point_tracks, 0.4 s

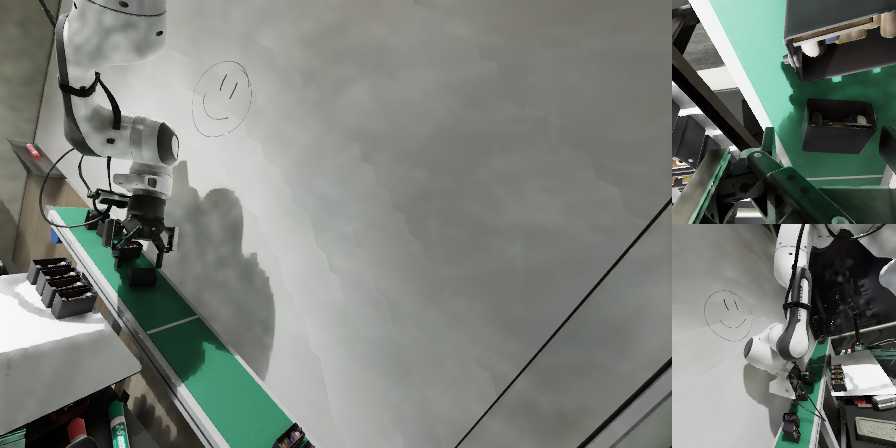R -453 99 619, -3 99 -15, 59 14 79, 77. Camera 511, 45 -86 -23
0: (146.2, 215.6, 0.637)
1: (112.4, 266.6, 0.581)
2: (162.1, 267.3, 0.657)

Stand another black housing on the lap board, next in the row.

0: (150.0, 213.7, 0.638)
1: (119.3, 265.2, 0.581)
2: (168.3, 264.9, 0.657)
